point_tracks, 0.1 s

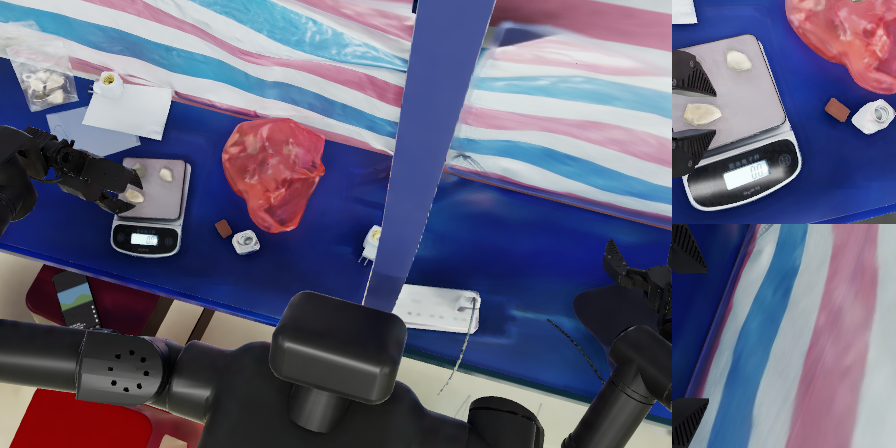R 536 20 1480, -8 -57 82, 99 -12 2, 108. L -393 -57 1598, 32 20 93, -37 93 -7, 32. Camera 1572, 0 -32 -95
0: (666.0, 277.9, 1.382)
1: (603.0, 239.8, 1.479)
2: (674.2, 231.3, 1.481)
10: (93.6, 178.5, 1.487)
11: (125.1, 206.8, 1.596)
12: (135.5, 181.7, 1.600)

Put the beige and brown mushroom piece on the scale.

10: (92.2, 175.6, 1.475)
11: (124.0, 204.3, 1.584)
12: (134.7, 179.0, 1.588)
